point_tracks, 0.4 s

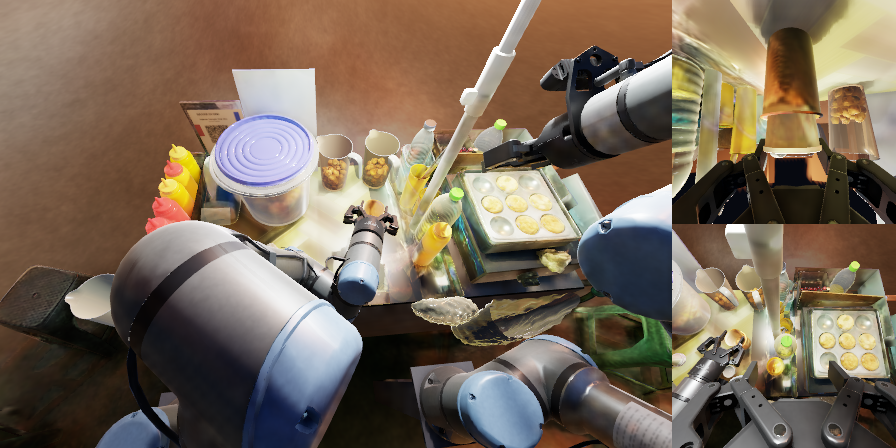R 313 -105 483, -5 6 100, 100 -7 5, 88. L 108 -47 749, 22 -54 81, -97 -24 10, 63. Camera 752, 3 -51 -86
0: (568.0, 141.9, 0.363)
1: (478.9, 168.1, 0.480)
2: (535.5, 164.6, 0.486)
10: (369.0, 231.0, 0.652)
11: (359.7, 203.9, 0.754)
12: (388.4, 210.7, 0.745)

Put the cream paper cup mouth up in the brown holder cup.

0: (568.2, 142.1, 0.363)
1: (479.0, 168.2, 0.480)
2: (535.6, 164.7, 0.486)
10: (368.6, 232.5, 0.658)
11: (359.8, 205.6, 0.760)
12: (387.5, 212.1, 0.752)
